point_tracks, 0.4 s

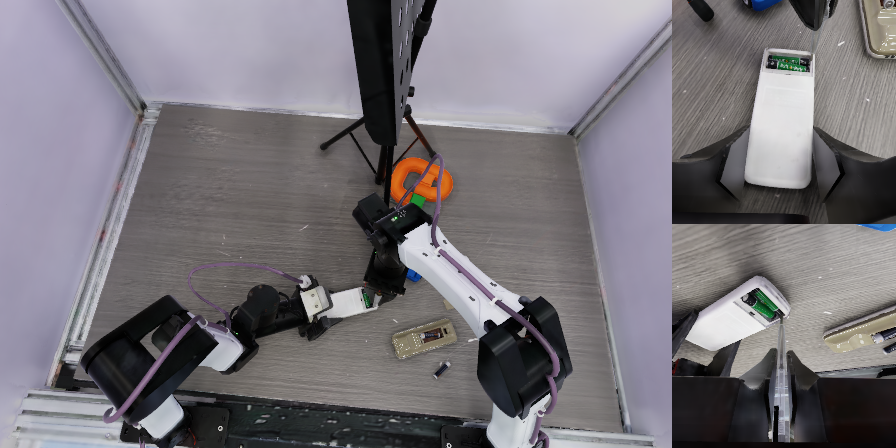R 84 147 834, -3 46 89, 94 31 -13, 10. L -5 175 876, 89 -16 42, 34 86 -38, 56. Camera 892, 1 -40 -92
0: (385.5, 276.0, 0.727)
1: (370.6, 294.1, 0.836)
2: (384.7, 299.1, 0.832)
10: (280.1, 320.8, 0.825)
11: (339.7, 323.1, 0.861)
12: (327.8, 289.8, 0.890)

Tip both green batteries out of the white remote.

0: (390.0, 292.6, 0.717)
1: (374.0, 299.6, 0.832)
2: (383.3, 303.0, 0.831)
10: (279.8, 320.7, 0.826)
11: (335.9, 313.7, 0.871)
12: (330.2, 297.9, 0.884)
